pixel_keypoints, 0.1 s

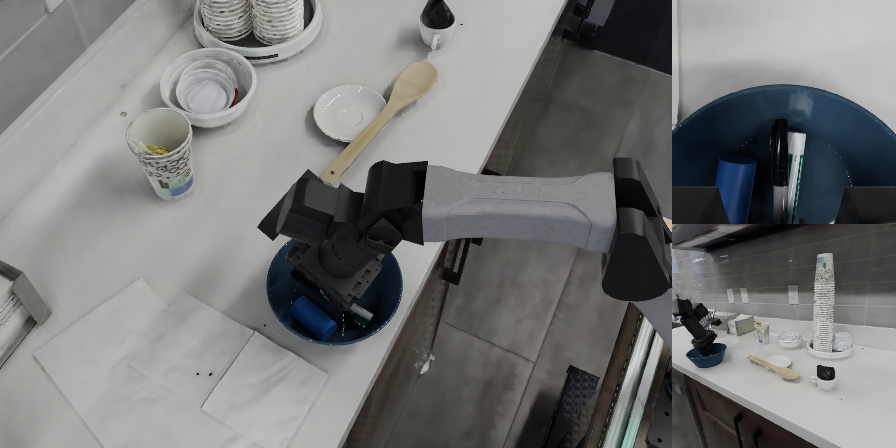R 10 96 966, -32 32 89, 57 -69 45, 23. Camera 895, 0 -56 -83

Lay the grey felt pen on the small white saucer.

R541573498498626498516590499
